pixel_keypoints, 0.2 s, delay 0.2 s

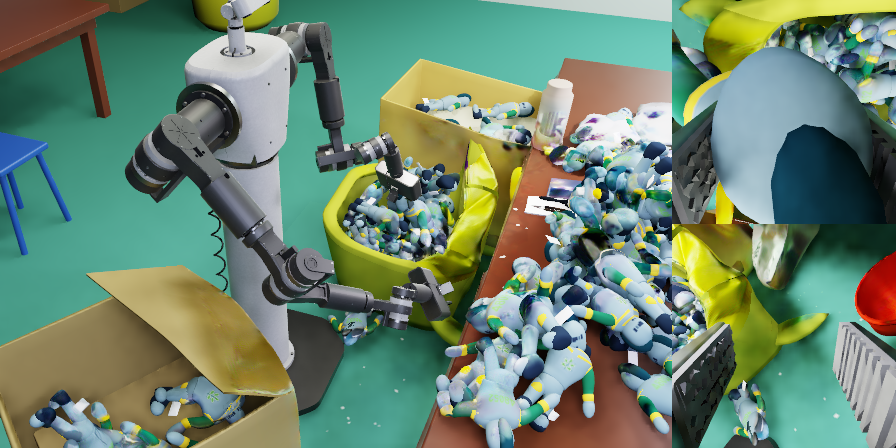R 304 204 1964, 49 12 86, 37 87 -33, 46. L 215 -73 2188, 24 57 79, -74 -42 53, 47. Camera 1767, 0 -83 -56

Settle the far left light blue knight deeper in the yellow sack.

R591604500602593499610620501 L562427508566457504572461515
